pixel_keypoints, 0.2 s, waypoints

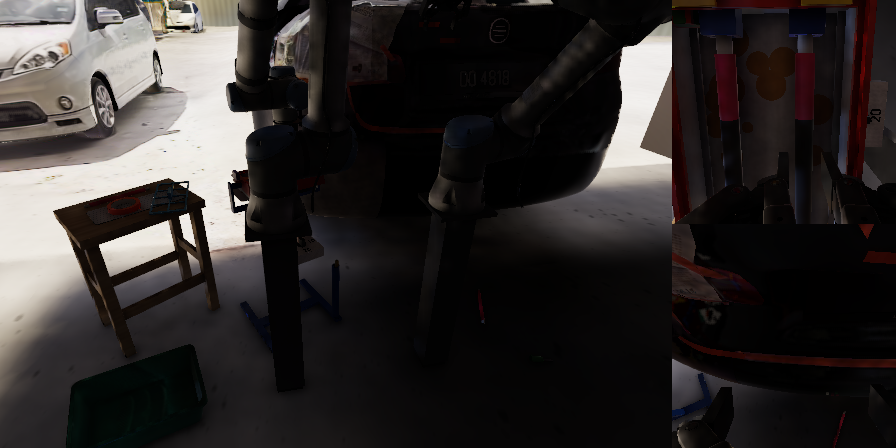R 321 -611 1218, -9 52 85, 98 -10 17, 88. L -154 -169 1267, 0 88 48, 56 40 -73, 24. Camera 1096, 0 -87 -49

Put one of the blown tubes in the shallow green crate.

L451376507456432509451427503
